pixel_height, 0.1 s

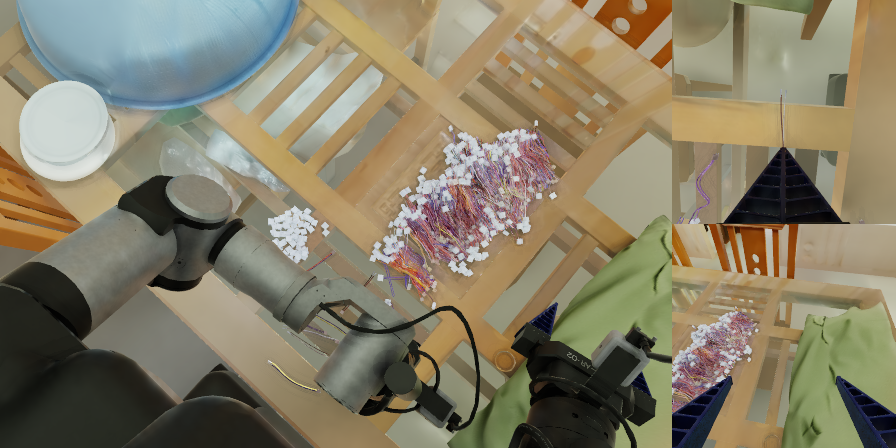R 323 766 40, 46 55 70, 85 -2 -53, 103. L 89 984 -27, 22 96 -17, -60 0 -80, 1. Camera 996, 0 97 23, 100 0 0

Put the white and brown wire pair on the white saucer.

L392381013500500500499
